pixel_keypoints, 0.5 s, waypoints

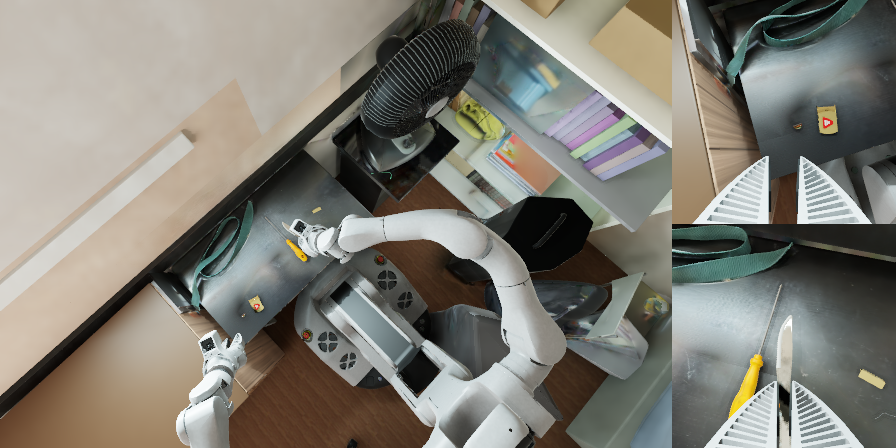R -117 46 1260, -36 -3 93, 52 -84 17, 12. L -320 361 1104, -14 -7 99, 89 -44 10, 27. Camera 1300, 0 -21 -98

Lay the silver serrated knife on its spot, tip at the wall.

R476518500465517501469510499 L392698500406666501390679500
